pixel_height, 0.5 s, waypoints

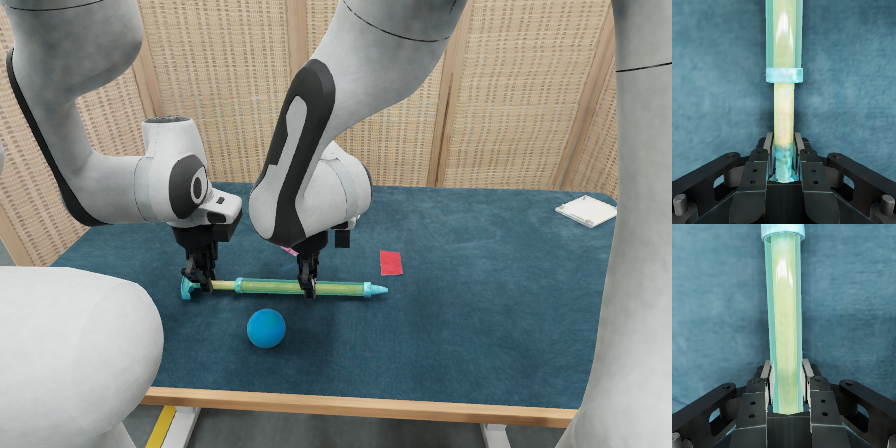R -50 516 563, 1 100 1, -6 1 -100, 23. L -258 513 574, 0 100 0, -6 0 -100, 16. Camera 542, 0 55 84, 100 0 0

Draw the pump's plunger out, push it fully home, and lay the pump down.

R311286021499500501483 L212282023498500501489
